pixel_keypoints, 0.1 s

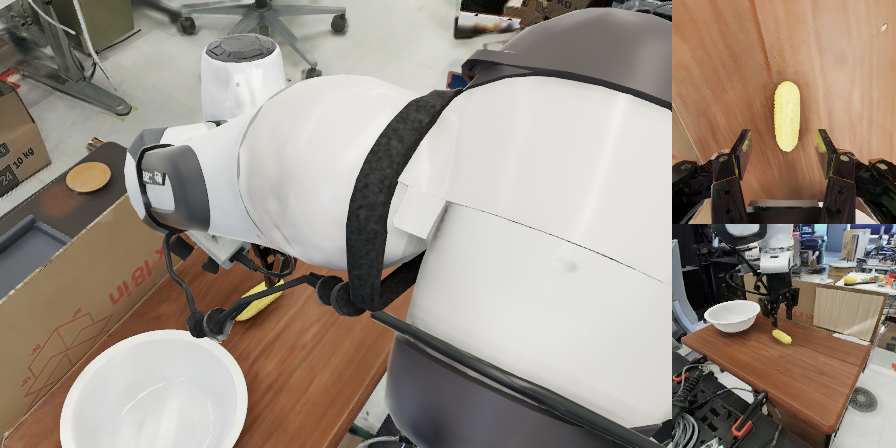R -105 57 918, -4 67 74, 71 54 -45, 59. Camera 790, 0 -68 -73

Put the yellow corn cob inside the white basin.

R411479506402549504439594505
